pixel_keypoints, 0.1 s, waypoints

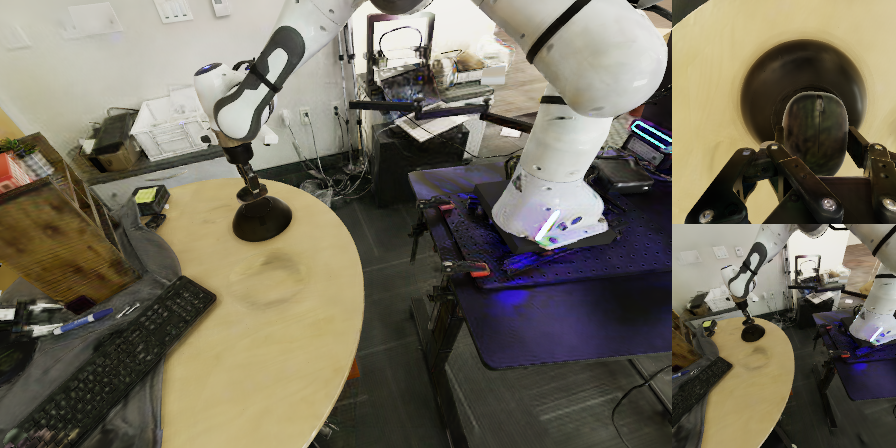R -252 -102 905, 10 70 70, 53 56 -64, 62. Camera 661, -10 -70 -70

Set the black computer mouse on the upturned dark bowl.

R406404508416448494421459523
